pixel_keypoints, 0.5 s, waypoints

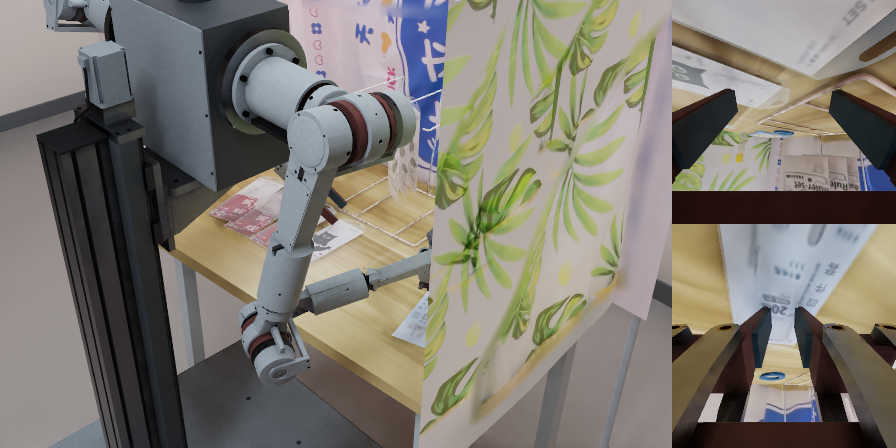R 218 146 1743, 11 40 91, -96 -19 21, 21. L 10 -23 2014, 71 69 15, 26 -45 85, 78. Camera 1104, 0 -84 -55

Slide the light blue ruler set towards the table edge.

R566577497580614495559604498 L469434500
